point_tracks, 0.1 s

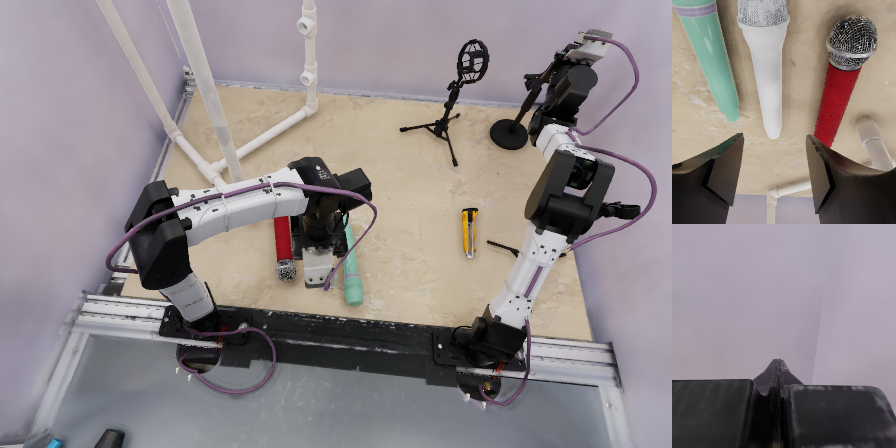R 551 -413 902, 34 -91 23, 94 31 -14, 0. L -40 22 826, -3 48 88, -99 9 -9, 56. Camera 869, 2 -46 -89
0: (554.6, 94.1, 0.874)
1: (560.5, 51.6, 0.903)
2: (569.0, 53.7, 0.901)
10: (316.9, 205.5, 0.721)
11: (300.5, 235.4, 0.823)
12: (334.7, 232.1, 0.829)

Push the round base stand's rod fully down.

0: (548.9, 101.9, 0.895)
1: (553.4, 61.9, 0.930)
2: (561.7, 63.9, 0.927)
10: (316.9, 205.5, 0.721)
11: (300.5, 235.4, 0.823)
12: (334.8, 232.1, 0.829)
